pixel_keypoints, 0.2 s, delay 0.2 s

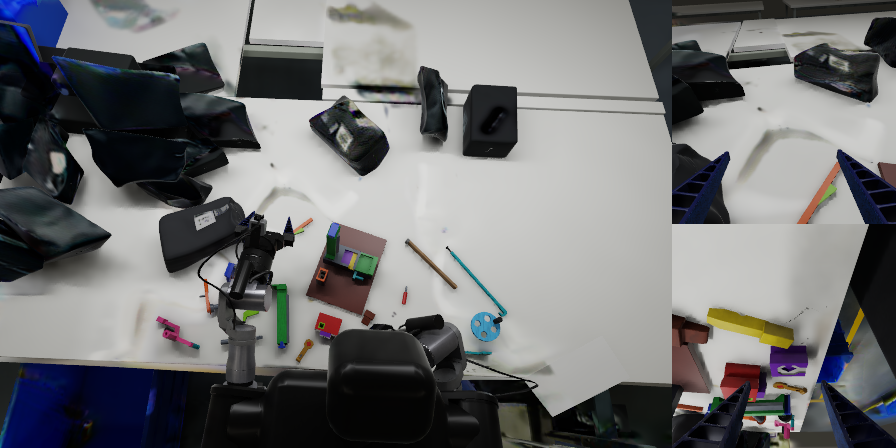R 76 360 1191, -51 29 81, -7 92 -38, 67. L -192 -23 1234, 14 -76 63, 99 16 -3, 103. Camera 1298, 2 -38 -93

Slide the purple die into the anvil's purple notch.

R542686509518668507516710509
